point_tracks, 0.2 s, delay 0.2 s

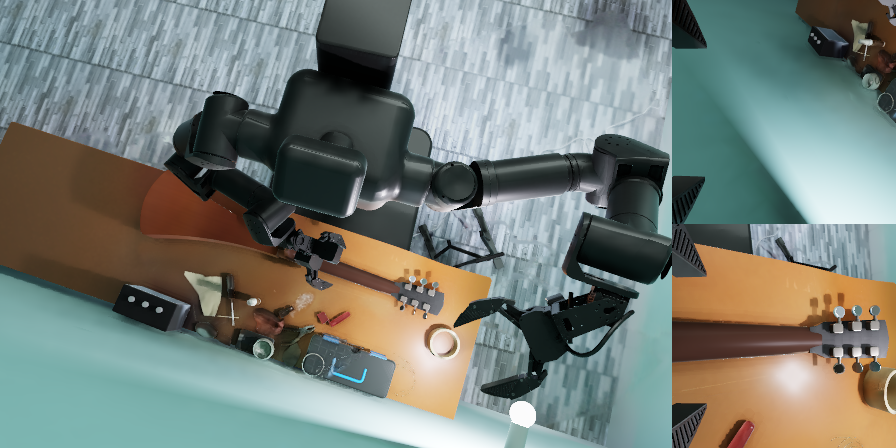R 9 127 1419, 52 33 78, -34 93 -16, 108. L 213 235 833, -84 40 35, 37 92 -16, 108. Camera 1494, 0 -17 -99
0: (316.3, 255.7, 1.325)
1: (346.3, 246.9, 1.430)
2: (331.6, 287.6, 1.409)
10: (527.3, 337.5, 0.791)
11: (474.3, 395.4, 0.823)
12: (444.1, 324.5, 0.844)

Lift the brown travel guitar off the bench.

0: (318.0, 256.7, 1.327)
1: (347.0, 249.3, 1.431)
2: (333.5, 286.7, 1.412)
10: (527.4, 337.5, 0.791)
11: (474.5, 395.4, 0.823)
12: (444.3, 324.6, 0.844)
